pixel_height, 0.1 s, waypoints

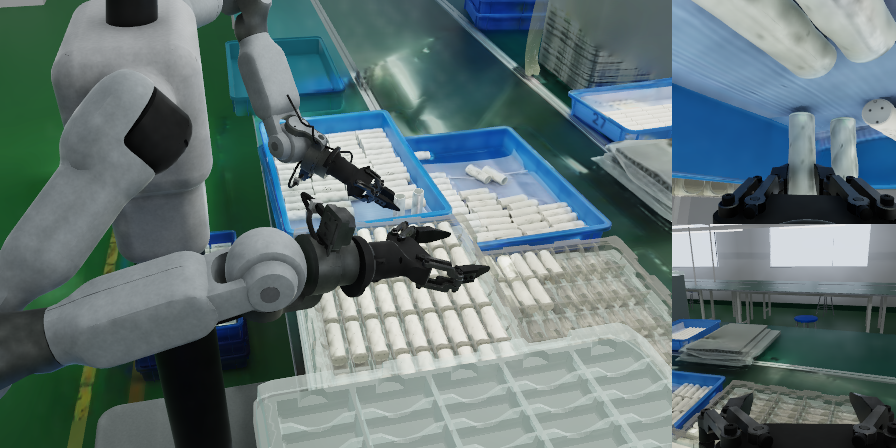R 182 546 726, 86 23 45, 46 0 -89, 89. L 140 798 1236, 84 41 -36, 38 2 92, 25. Camera 926, 0 57 82, 100 0 0

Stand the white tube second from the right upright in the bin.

L397207123500501500490
